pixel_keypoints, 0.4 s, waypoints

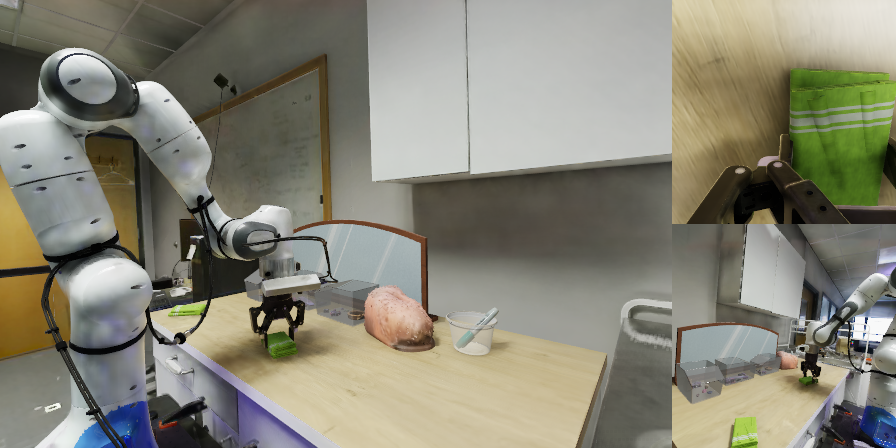R -146 302 833, 2 100 3, -89 3 -46, 64. Camera 352, -3 -100 -4

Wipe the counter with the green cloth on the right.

R469604548483665545457673553
